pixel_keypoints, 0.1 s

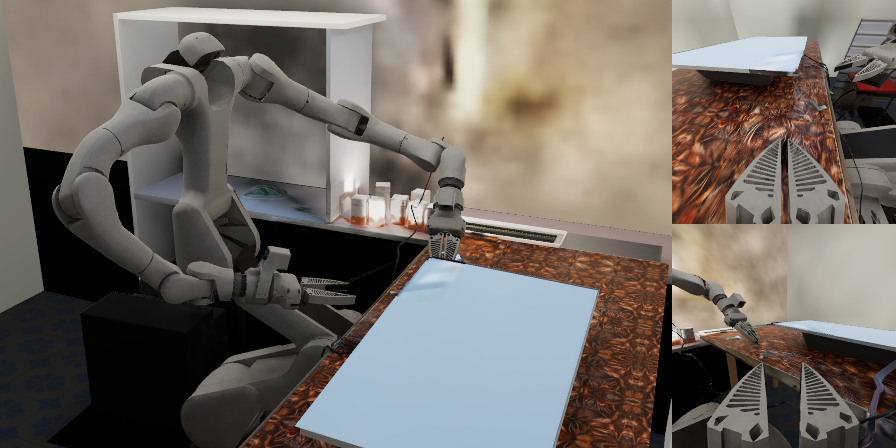R 22 161 1767, 96 10 25, 21 33 -92, 63. L 271 123 1949, -17 88 -45, -97 -8 21, 8. Camera 803, 0 -94 -34

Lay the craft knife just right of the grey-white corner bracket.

R460597500506591502513615498 L607508497599568496607570497
